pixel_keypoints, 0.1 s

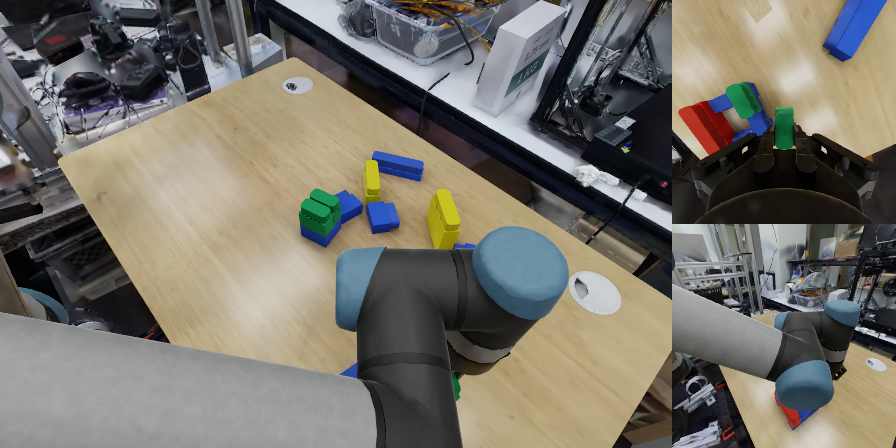R 157 212 553, 0 61 79, 98 -15 11, 23. Camera 671, 0 -61 -79

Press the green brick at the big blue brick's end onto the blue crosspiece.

R608703464584751469595740472
